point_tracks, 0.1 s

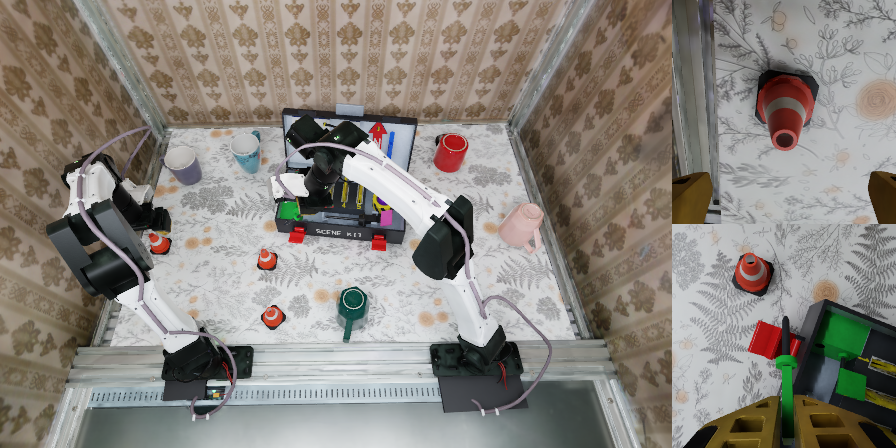R -76 -39 851, -39 46 80, -25 -89 39, 4. L -471 23 926, 1 51 86, 99 -14 7, 77. Camera 901, -1 -51 -86
0: (322.0, 177.5, 0.756)
1: (304.0, 211.6, 0.846)
2: (301.8, 202.3, 0.856)
10: (122.3, 206.7, 0.823)
11: (166.4, 230.5, 0.930)
12: (126.6, 235.9, 0.923)

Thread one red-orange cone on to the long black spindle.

0: (332.7, 168.7, 0.771)
1: (305.2, 201.2, 0.852)
2: (305.1, 194.0, 0.862)
10: (122.3, 206.7, 0.823)
11: (166.5, 230.5, 0.930)
12: (126.4, 235.9, 0.923)
